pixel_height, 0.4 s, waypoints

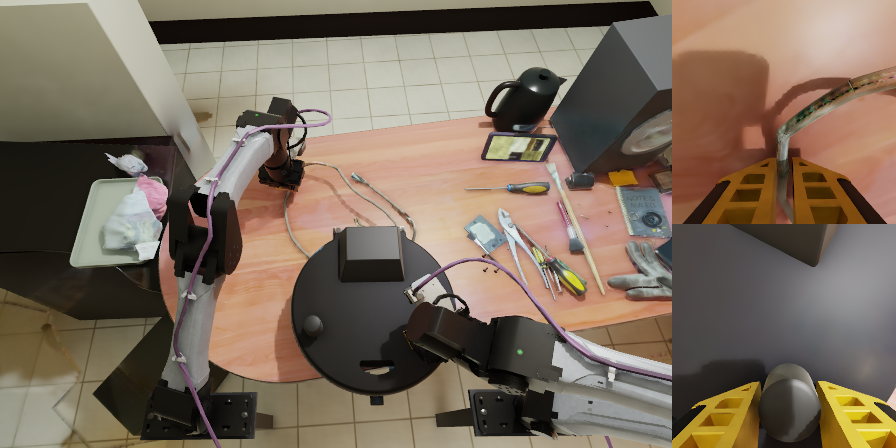R 144 715 165, -24 87 43, 87 -1 50, 33. L -129 806 521, 9 99 11, 97 -6 -23, 6. Camera 830, -2 89 46, 100 2 0

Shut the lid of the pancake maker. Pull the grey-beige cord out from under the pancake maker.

R426336113497487498485 L277177025510510506529
